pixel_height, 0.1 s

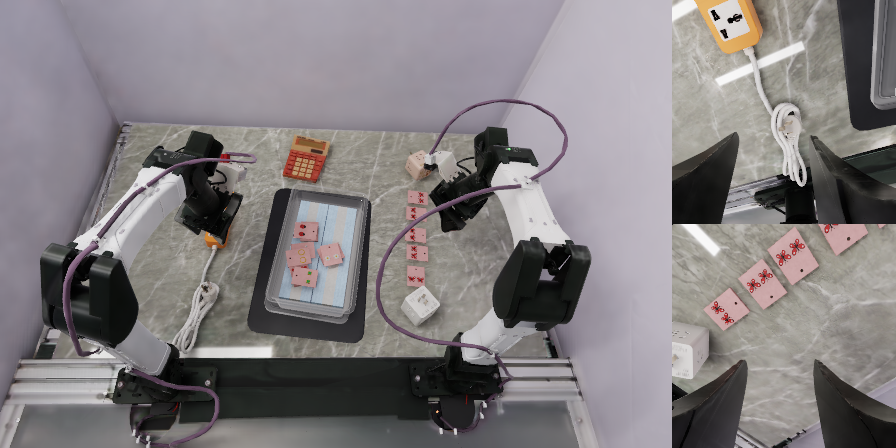R 311 770 518, -31 92 25, 66 2 75, 52. L -220 781 465, 10 97 23, 92 0 -39, 57. Camera 933, 6 84 54, 100 -7 0

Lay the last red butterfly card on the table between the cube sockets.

R451219160498504496499 L211232153500500500499
